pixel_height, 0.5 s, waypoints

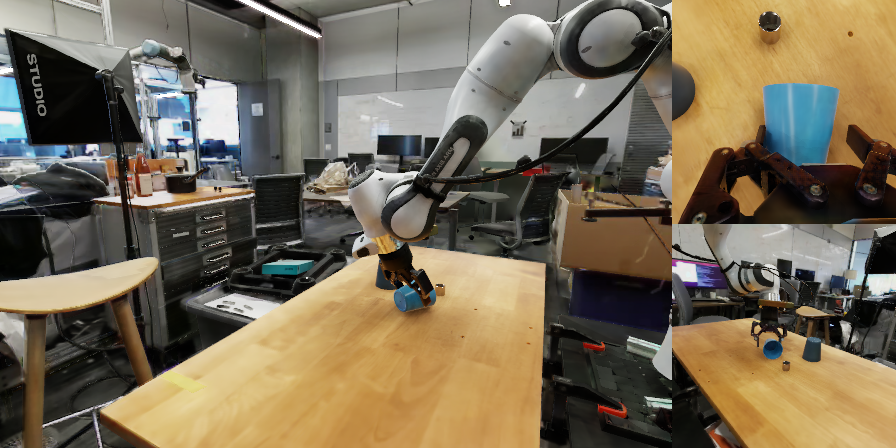R 197 369 860, 42 89 19, 50 -5 -86, 87. Camera 400, 0 20 98, 100 0 0

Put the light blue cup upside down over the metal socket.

R412298028525501465501
